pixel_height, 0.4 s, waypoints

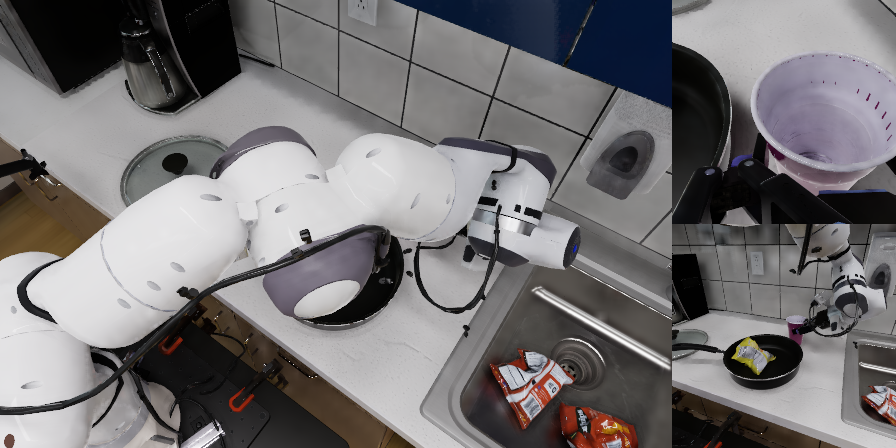R 167 812 620, -59 50 63, 73 0 69, 82. Camera 887, 0 82 57, 100 0 0

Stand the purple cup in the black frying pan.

R418191119500500500501
